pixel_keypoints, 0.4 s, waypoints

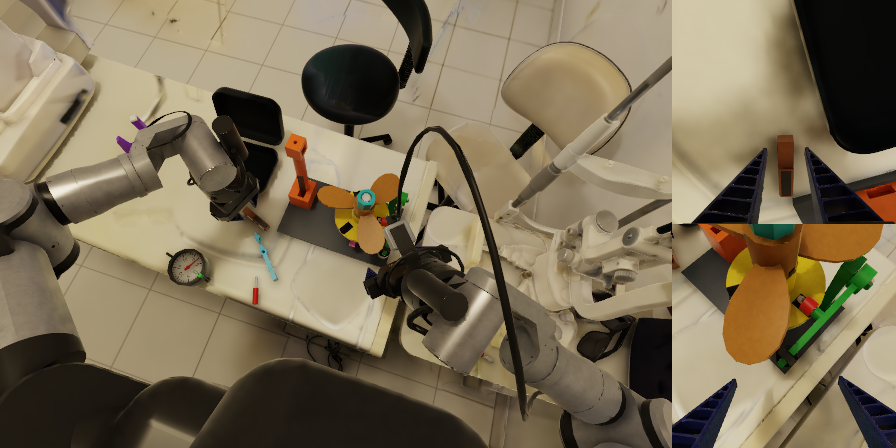R 116 73 698, -22 -21 95, 90 -41 12, 102. L -216 -32 830, 0 29 96, 62 -75 23, 40. Camera 786, 0 -33 -94

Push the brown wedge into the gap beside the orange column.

R583585500529573500583533500 L398454504415476498410485509
